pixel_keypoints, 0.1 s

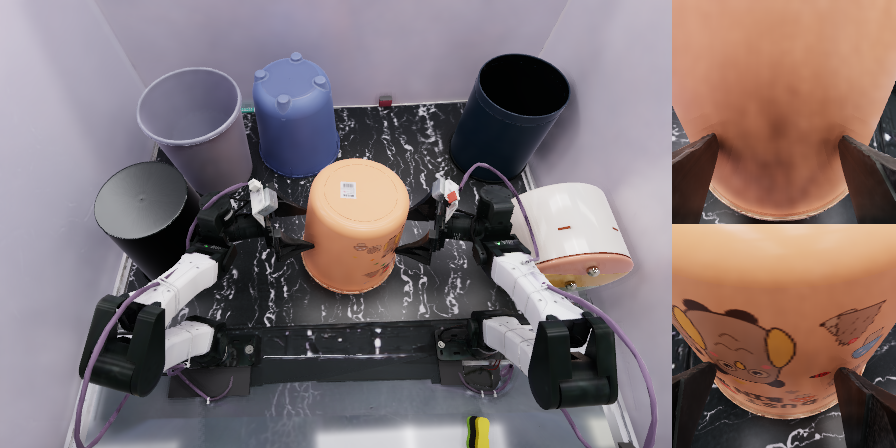R 150 15 853, -97 -11 21, 22 -79 58, 88. L -69 6 846, 98 -15 13, 19 82 -55, 88. Camera 937, -1 -47 -88

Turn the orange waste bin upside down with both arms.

R616521514561548511562483490 L421523521476547520473485499
